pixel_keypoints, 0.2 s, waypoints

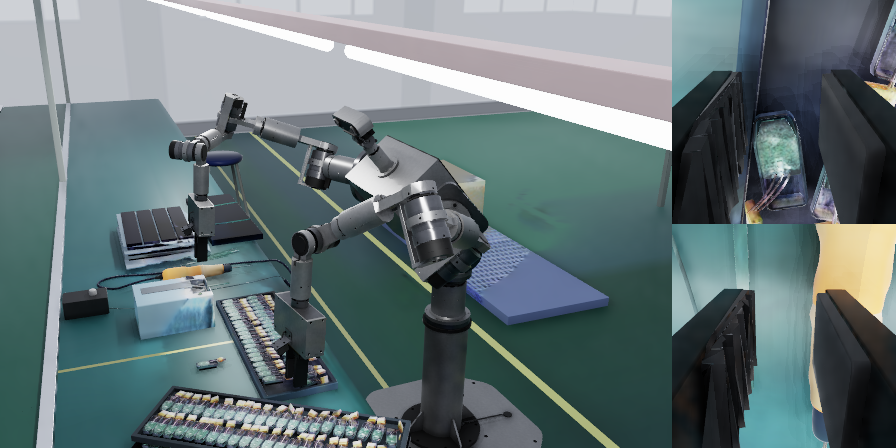R -382 88 1893, -6 95 31, -40 -30 87, 21. L -83 318 1401, -6 95 31, -51 -30 81, 26. Base. Camera 820, 0 -94 -34

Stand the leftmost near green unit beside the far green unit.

R366504494368568496364561492 L463649500456719498465733502 B500500502
